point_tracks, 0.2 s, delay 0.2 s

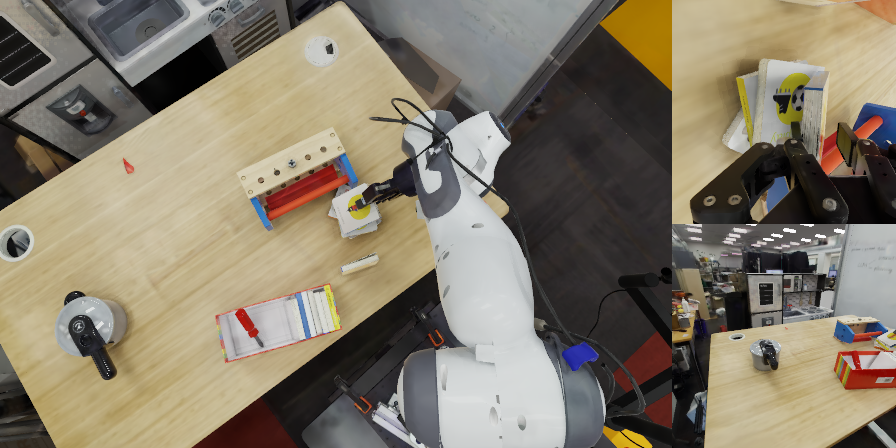R 70 -48 981, -66 38 65, -66 10 -74, 33. Camera 1044, 0 -19 -98
0: (405.6, 180.8, 0.903)
1: (372.9, 202.7, 1.000)
2: (359.1, 204.3, 0.961)

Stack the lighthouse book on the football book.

0: (412.4, 179.0, 0.918)
1: (382.6, 200.5, 1.025)
2: (362.9, 202.9, 0.967)
